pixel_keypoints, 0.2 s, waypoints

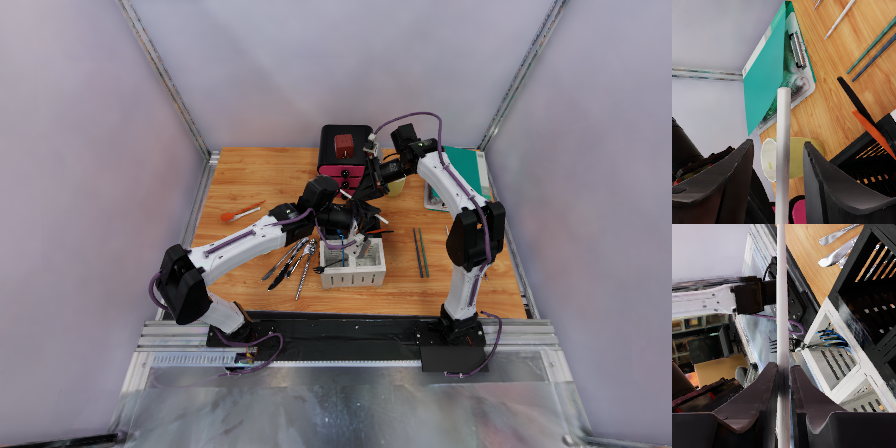R 57 -76 849, -90 31 32, 40 24 88, 6. L 103 -20 796, 94 14 32, -29 81 51, 29. Camera 943, -2 -52 -86

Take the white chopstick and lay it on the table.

R561437498519458502522461493 L494479497533503500541476495
